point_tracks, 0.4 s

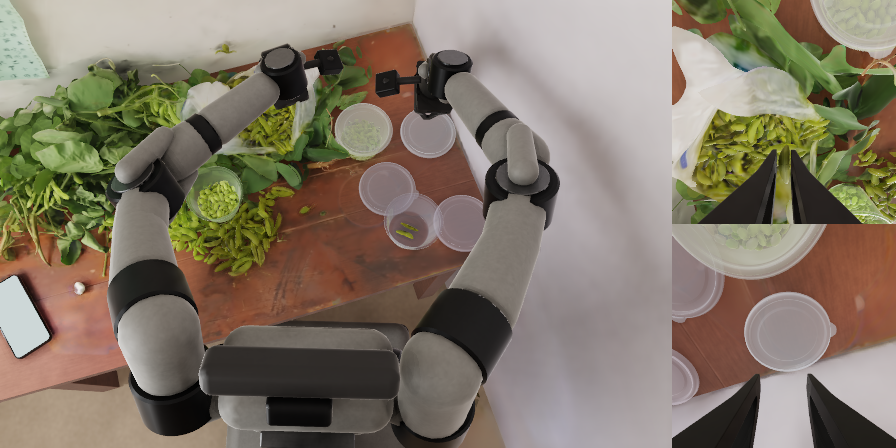R 182 -232 1184, 0 28 96, 3 -96 28, 33. L -91 -245 1164, 5 23 97, 32 92 -24, 10. Camera 1186, 1 -29 -96
0: (437.2, 76.7, 1.069)
1: (427.4, 120.2, 1.177)
2: (427.2, 96.2, 1.192)
10: (281.0, 69.5, 1.048)
11: (292.2, 105.8, 1.161)
12: (287.5, 92.5, 1.168)

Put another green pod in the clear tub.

0: (437.3, 76.8, 1.069)
1: (427.5, 120.4, 1.176)
2: (427.2, 96.1, 1.192)
10: (286.9, 74.1, 1.032)
11: (297.3, 110.3, 1.145)
12: (293.4, 97.3, 1.152)
